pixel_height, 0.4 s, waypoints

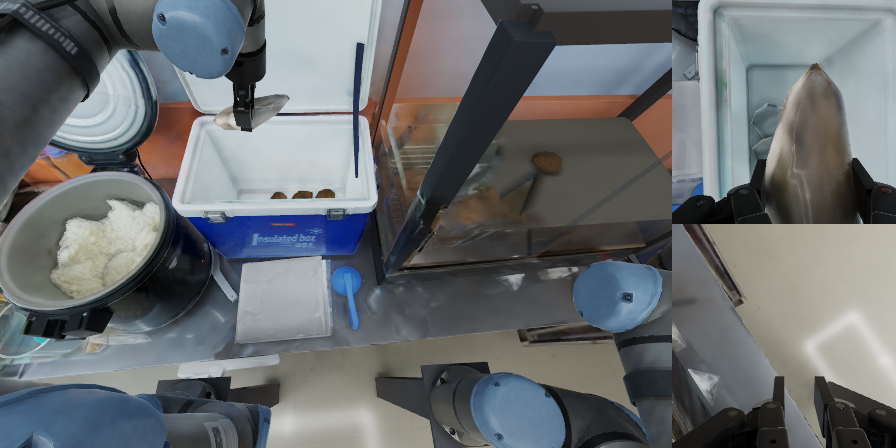R 565 558 98, 30 94 -16, -46 0 -89, 22. L -169 410 465, -20 97 13, -4 -14 99, 54. Camera 942, 2 88 47, 100 -3 0

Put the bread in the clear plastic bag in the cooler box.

R619318384500500500501 L277143379497462499499
